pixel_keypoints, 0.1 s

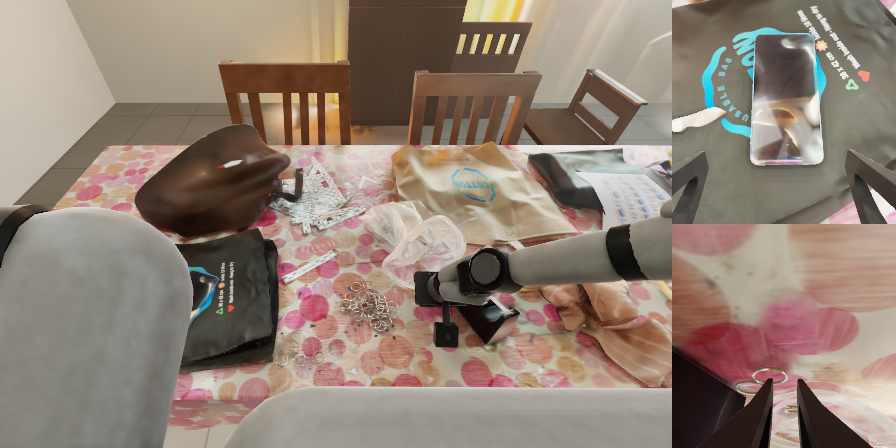R 208 157 736, 1 35 94, -100 -2 1, 15. L -364 173 595, 22 0 97, 95 21 -22, 88. Base. Camera 658, 0 -70 -71

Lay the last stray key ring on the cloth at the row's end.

R608591501602606501583605501 L231678500325657499274630501 B500500500
